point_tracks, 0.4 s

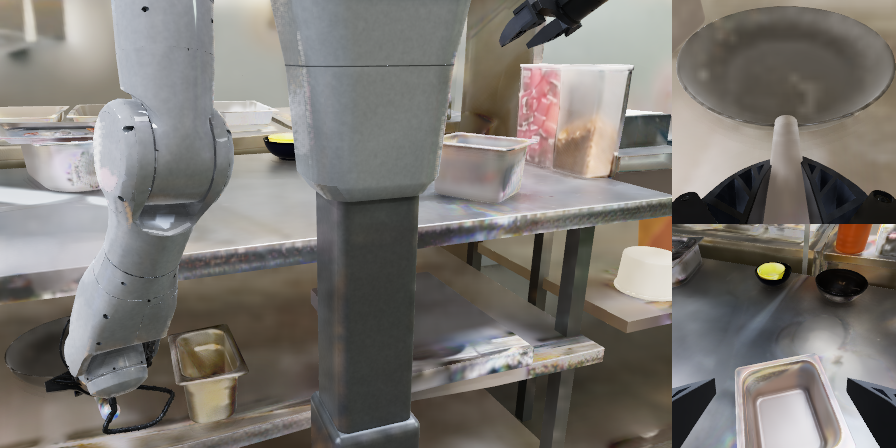R 327 -317 985, -56 37 74, 75 -17 64, 89. L -402 265 934, -43 39 82, 84 -16 52, 22. Camera 575, 0 -96 -29
0: (581.3, -0.8, 0.895)
1: (504.0, 43.1, 0.949)
2: (537.0, 45.7, 1.020)
10: (102.4, 369.7, 0.836)
11: (109.4, 378.4, 0.945)
12: (82.9, 386.1, 0.923)

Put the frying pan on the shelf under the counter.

10: (103.3, 374.2, 0.838)
11: (103.7, 384.8, 0.941)
12: (91.1, 388.6, 0.930)
